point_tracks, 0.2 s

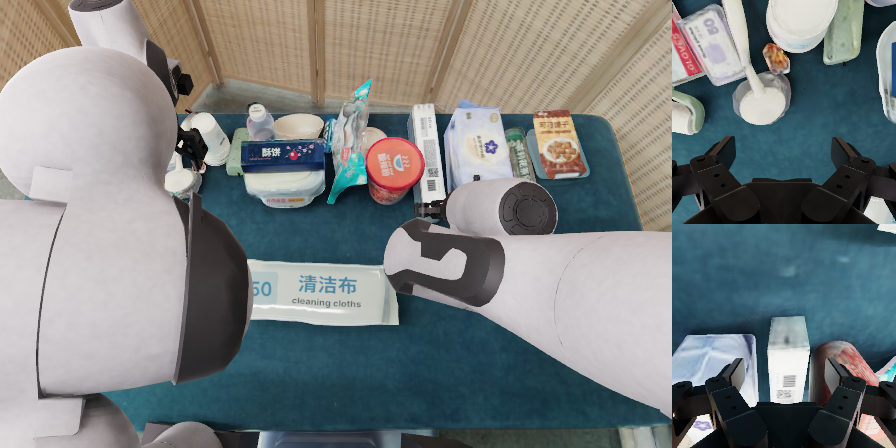R 209 -29 795, -3 -5 100, -100 2 -3, 72. L -314 -121 808, -4 50 86, 98 18 -6, 85. Camera 849, 1 -36 -93
0: (466.0, 209.9, 0.675)
1: (468.4, 208.3, 0.796)
2: (421.1, 209.3, 0.794)
10: (154.0, 117.8, 0.705)
11: (200.9, 166.7, 0.805)
12: (149.4, 157.7, 0.812)

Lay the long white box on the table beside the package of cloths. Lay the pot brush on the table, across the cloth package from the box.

0: (464.0, 209.5, 0.683)
1: (466.7, 208.1, 0.804)
2: (419.8, 209.1, 0.802)
10: (150.1, 117.7, 0.713)
11: (196.6, 166.3, 0.814)
12: (145.8, 156.4, 0.820)
